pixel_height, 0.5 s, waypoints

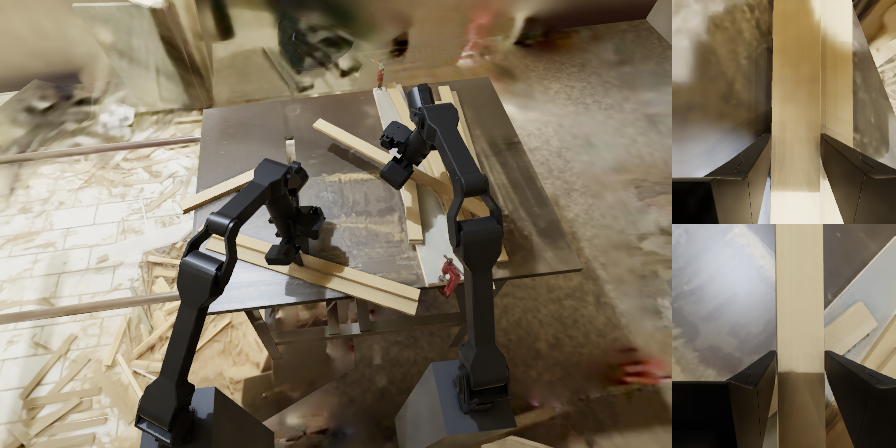R 149 798 687, -19 93 30, 62 -12 78, 30. L -102 882 477, 27 90 -34, -31 -26 -91, 30. Camera 900, -2 84 54, 100 2 0

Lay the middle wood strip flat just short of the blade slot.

R402167102500500500490 L301252036505500499489
